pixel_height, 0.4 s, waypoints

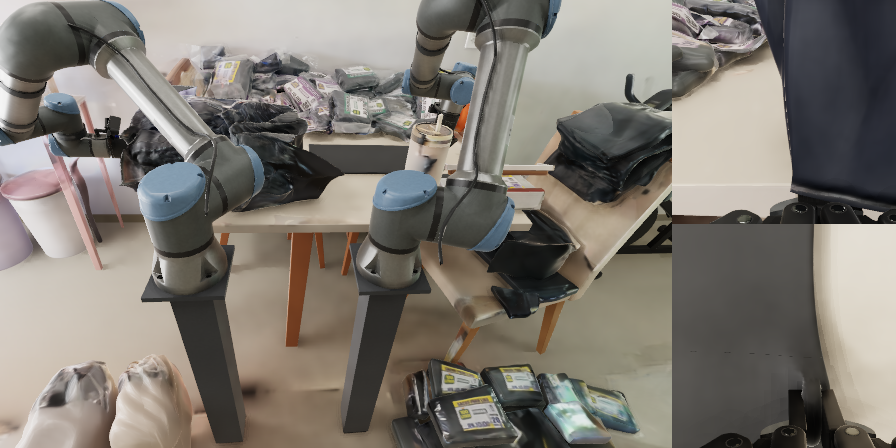R 400 541 1179, -10 99 -1, 99 10 10, 9. L -533 539 1099, 93 13 34, 32 15 -93, 1. Camera 574, 4 60 80, 100 -7 0

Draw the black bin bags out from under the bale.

R440157032500500500491 L169147039500500500499
